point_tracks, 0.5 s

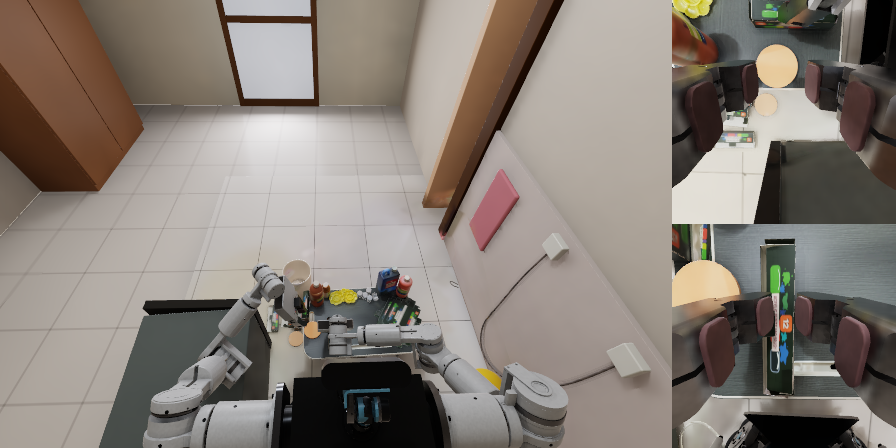R -18 540 1507, -5 40 91, 100 1 5, 32. L -157 446 1396, 26 61 75, 6 76 -64, 57. Camera 1549, 2 -65 -76
0: (333.6, 327.4, 1.397)
1: (327.5, 329.3, 1.506)
2: (337.6, 329.2, 1.509)
10: (293.6, 307.8, 1.307)
11: (302.7, 326.0, 1.371)
12: (303.0, 310.2, 1.421)

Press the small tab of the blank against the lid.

0: (333.0, 327.5, 1.399)
1: (326.5, 329.6, 1.507)
2: (337.5, 329.5, 1.510)
10: (293.9, 308.4, 1.306)
11: (303.0, 326.6, 1.371)
12: (303.3, 310.9, 1.420)
